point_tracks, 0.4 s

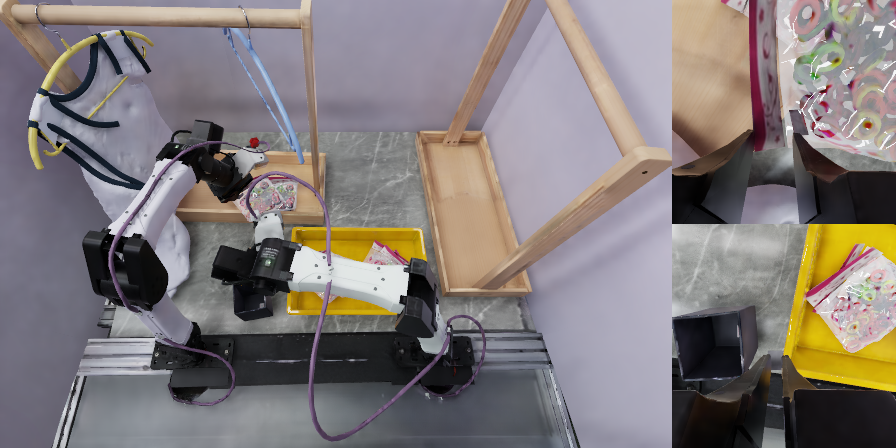R -137 114 790, -11 -10 99, 98 -16 10, 10. L -281 -89 923, 25 9 96, 57 79 -22, 32. Camera 936, 1 -47 -88
0: (273.5, 287.9, 0.671)
1: (270.4, 274.4, 0.788)
2: (283.5, 272.1, 0.791)
10: (205.1, 181.7, 0.807)
11: (237.3, 198.5, 0.917)
12: (227.6, 183.6, 0.929)

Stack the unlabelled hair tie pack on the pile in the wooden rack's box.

0: (237.0, 315.0, 0.668)
1: (239.9, 288.7, 0.782)
2: (248.8, 287.0, 0.784)
10: (226.8, 151.3, 0.903)
11: (256.4, 173.9, 1.002)
12: (256.1, 161.8, 1.013)
